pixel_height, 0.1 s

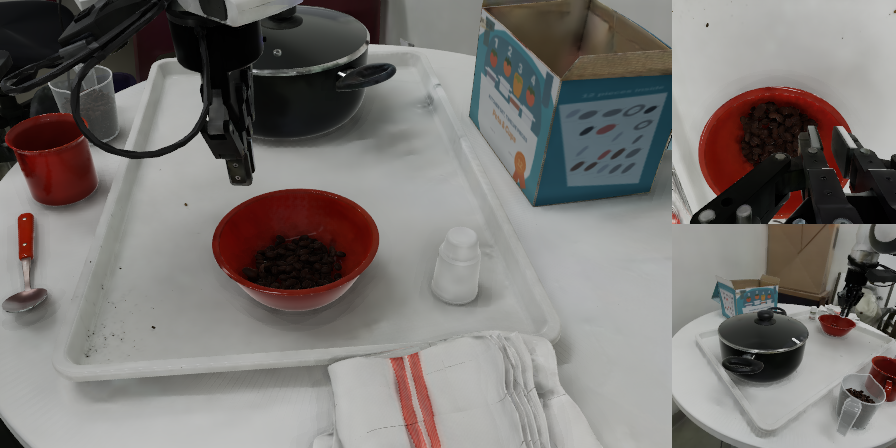R -91 330 508, 5 100 1, 5 -2 100, 17. Camera 442, 0 62 79, 100 0 0

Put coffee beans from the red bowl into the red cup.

R277187098500516505501
